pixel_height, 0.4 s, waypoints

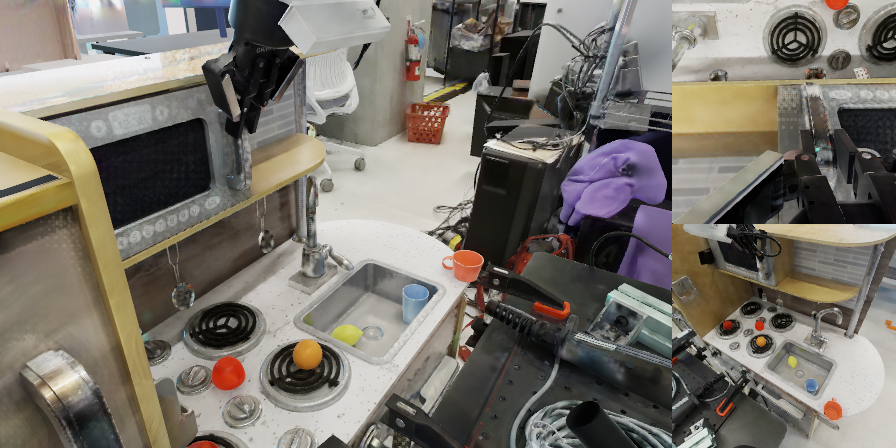R -112 164 547, -31 93 20, -56 0 -83, 21. Camera 524, 0 48 88, 100 0 0

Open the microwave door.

R254133355500507500479
